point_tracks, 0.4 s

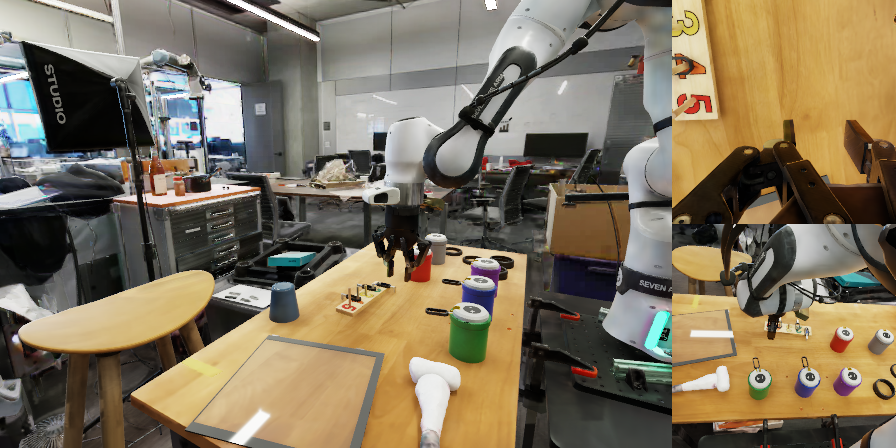R 146 117 792, -1 97 24, 79 15 -60, 36. Camera 426, -1 -97 -23
0: (401.6, 224.1, 0.763)
1: (388.1, 271.5, 0.809)
2: (410.0, 277.3, 0.775)

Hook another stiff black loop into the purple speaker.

0: (384.4, 227.2, 0.796)
1: (371.6, 274.4, 0.832)
2: (395.2, 276.5, 0.817)
